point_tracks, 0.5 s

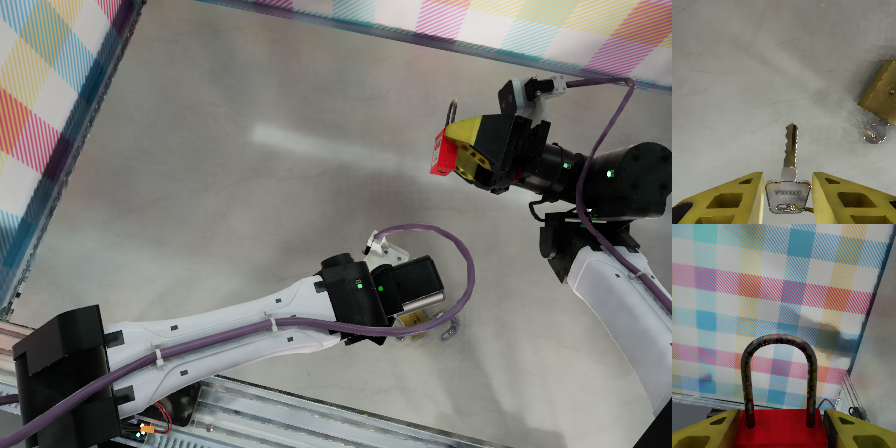R 132 -98 500, -95 -31 1, -3 11 99, 38. L 40 127 662, 10 19 98, 88 45 -18, 22. Camera 748, 1 -27 -96
0: (548.8, 170.9, 0.499)
1: (457.8, 131.4, 0.471)
2: (443.2, 146.6, 0.529)
10: (357.7, 306.0, 0.544)
11: (373.9, 313.2, 0.658)
12: (349.7, 300.0, 0.665)

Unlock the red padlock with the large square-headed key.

0: (548.8, 170.8, 0.499)
1: (452.6, 136.7, 0.490)
2: (447.6, 141.9, 0.510)
10: (312.1, 303.2, 0.508)
11: (372.1, 318.3, 0.593)
12: (352.3, 307.7, 0.615)
